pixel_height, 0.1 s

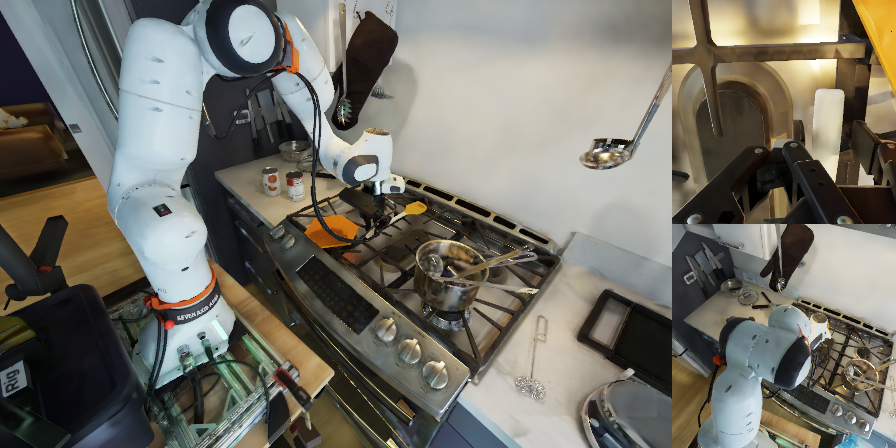R 120 573 749, 4 100 3, -61 -1 79, 40. Camera 630, -1 59 81, 100 1 0

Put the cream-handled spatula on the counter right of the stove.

R374231052500498500496
